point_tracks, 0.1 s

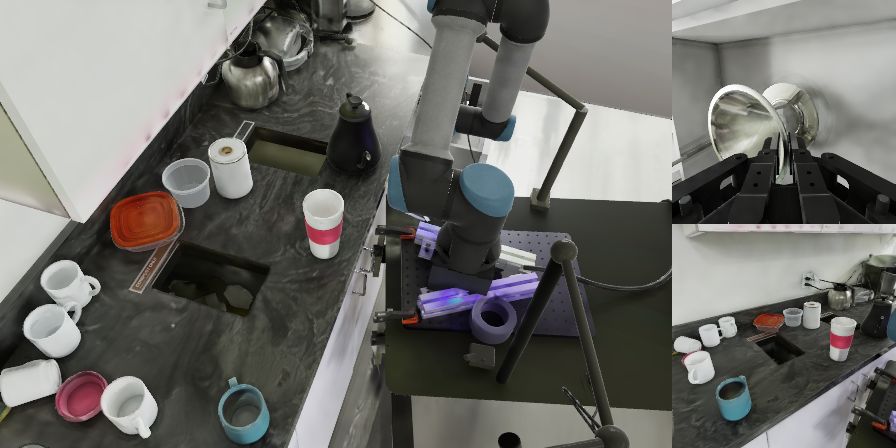R 362 -356 1682, 17 14 98, -27 96 -9, 8. Camera 1018, 0 -63 -78
0: (451.2, 98.3, 1.565)
1: (450.5, 108.3, 1.684)
2: (448.3, 116.4, 1.681)

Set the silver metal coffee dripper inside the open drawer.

0: (450.4, 100.9, 1.575)
1: (449.5, 111.6, 1.693)
2: (447.9, 117.5, 1.691)
